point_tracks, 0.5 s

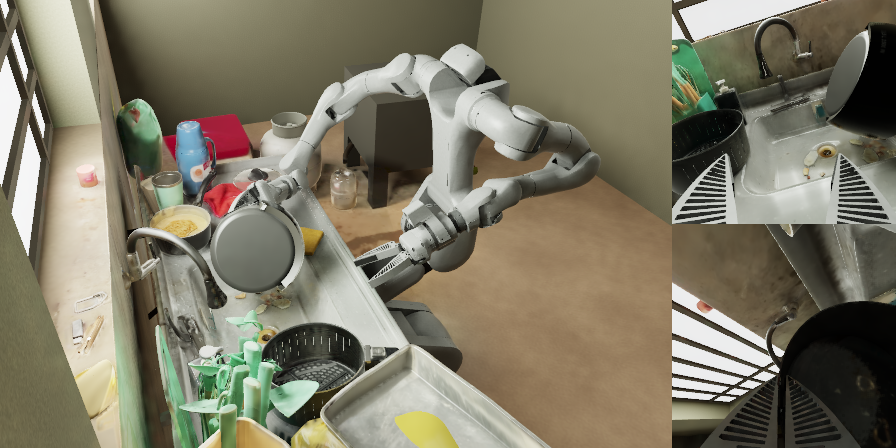R -270 -32 1534, -39 29 -87, 43 90 10, 5. L 71 117 1388, -87 48 -6, -23 -31 92, 119. Camera 1107, 0 -83 -56
0: (257.7, 200.8, 1.638)
1: (232.7, 207.9, 1.532)
2: (236.8, 216.2, 1.535)
10: (408.4, 248.3, 1.395)
11: (357.7, 261.8, 1.452)
12: (373.8, 283.9, 1.324)

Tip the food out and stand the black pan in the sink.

0: (260.1, 200.7, 1.625)
1: (238.3, 209.4, 1.516)
2: (241.1, 216.4, 1.520)
